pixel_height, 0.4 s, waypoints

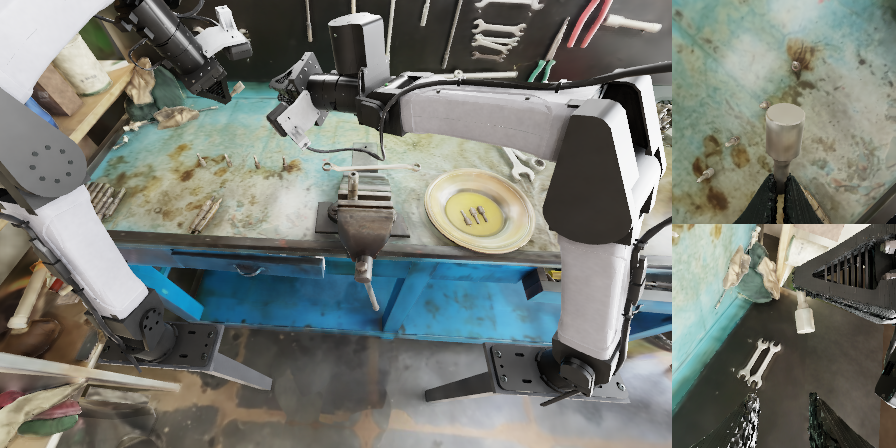R -113 287 501, -83 23 51, -34 -93 -13, 27. L -227 305 512, 22 92 31, 56 14 -82, 6. Camera 563, -2 83 56, 100 3 0

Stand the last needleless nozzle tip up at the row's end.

R265092273513496502501 L233100262491484488494
